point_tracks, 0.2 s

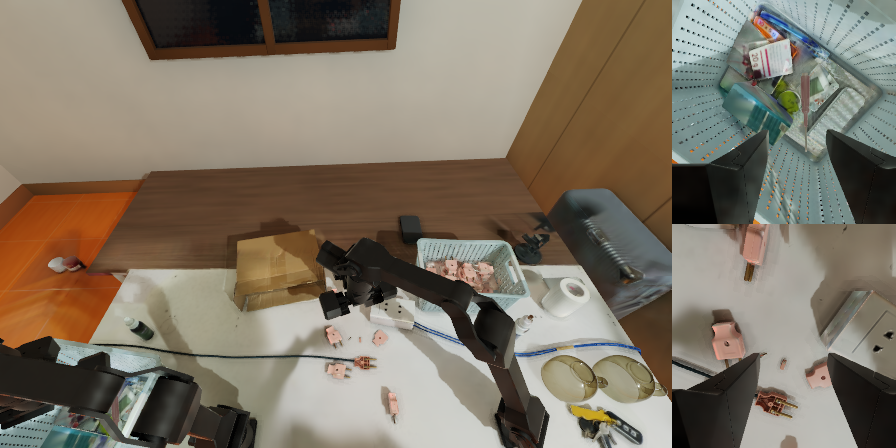R 55 220 759, 1 63 78, 94 -26 20, 46. L -507 330 539, -17 64 75, 88 -25 41, 40. Camera 817, -3 -66 -75
0: (359.5, 286.6, 0.665)
1: (345.2, 311.6, 0.752)
2: (368.7, 303.5, 0.765)
10: (23.5, 387.3, 0.449)
11: (84.7, 392.9, 0.551)
12: (44.1, 409.2, 0.527)

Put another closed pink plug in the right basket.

0: (335.9, 311.2, 0.665)
1: (325.1, 335.0, 0.749)
2: (347.3, 323.0, 0.768)
10: (23.4, 387.3, 0.449)
11: (84.5, 392.9, 0.551)
12: (44.1, 409.1, 0.527)
